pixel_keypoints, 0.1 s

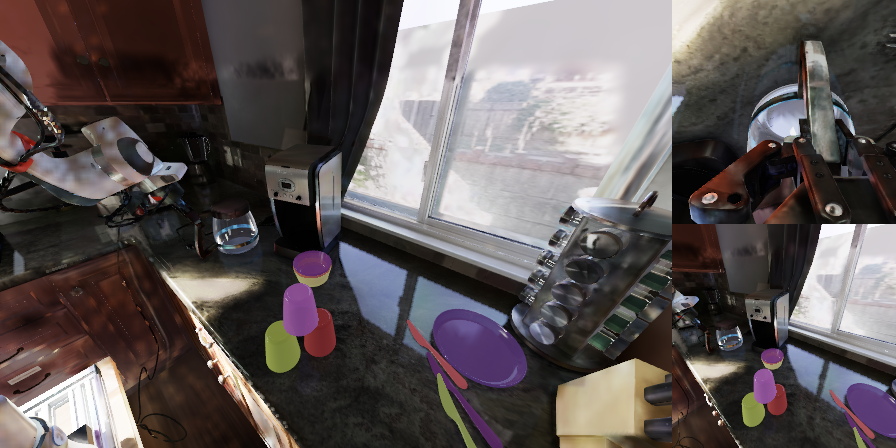R -463 -2 758, 24 68 70, -76 -31 57, 25. Camera 504, 0 -88 -48

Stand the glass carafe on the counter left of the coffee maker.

R337459500368504489359494510
